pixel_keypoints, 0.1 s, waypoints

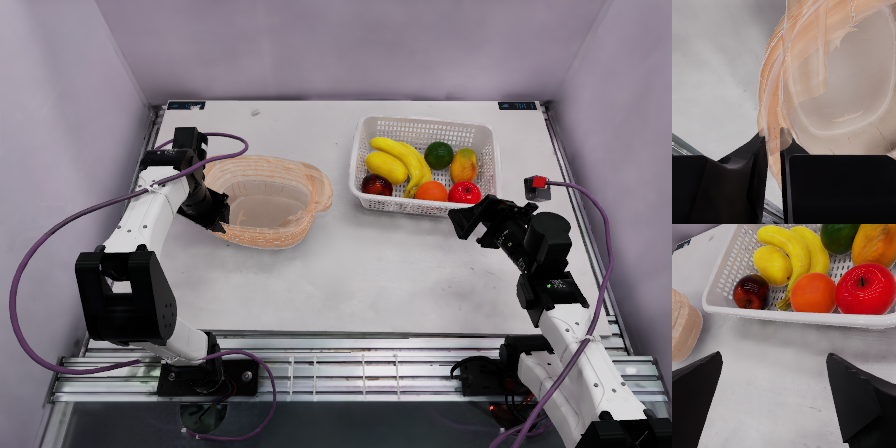R 271 -20 894, -33 -65 68, 86 10 50, 84. L -246 3 944, -8 33 94, 46 -83 33, 11. Camera 933, -2 -52 -85

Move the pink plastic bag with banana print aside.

R668548500 L386495480398519480393532483
